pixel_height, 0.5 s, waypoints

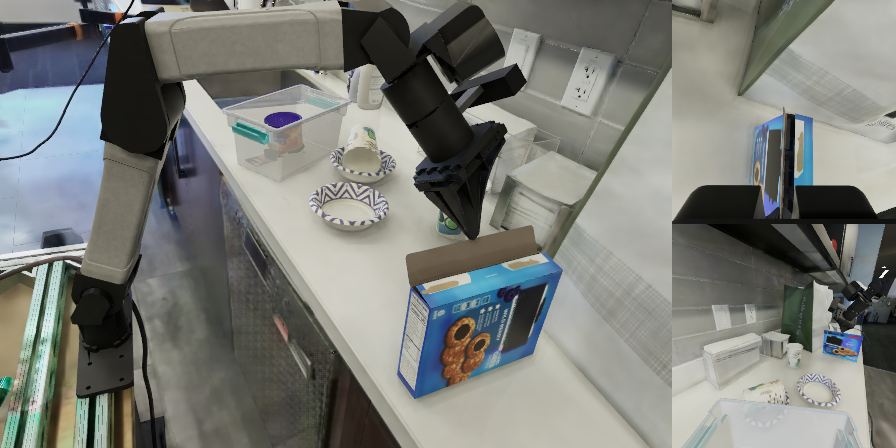R 183 282 422, 67 73 -13, 39 -51 -77, 1. Camera 463, 5 56 83, 100 -9 0

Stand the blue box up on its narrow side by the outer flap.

R478240178501500500499
